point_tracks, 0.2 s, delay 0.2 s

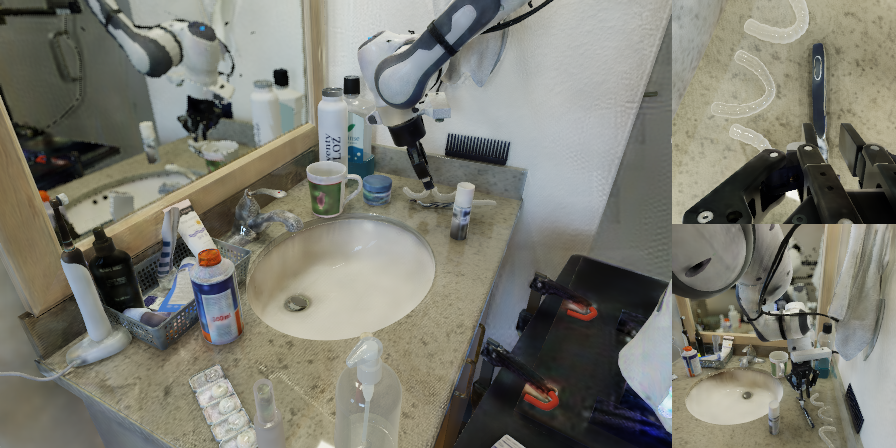R 218 -99 1022, 43 80 42, -10 51 -86, 24. Camera 502, -1 -86 -51
0: (409.9, 137.3, 0.972)
1: (427.5, 178.2, 1.041)
2: (428.9, 186.1, 1.004)

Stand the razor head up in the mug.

0: (416.9, 156.3, 0.991)
1: (433.7, 195.2, 1.060)
2: (435.3, 203.7, 1.022)
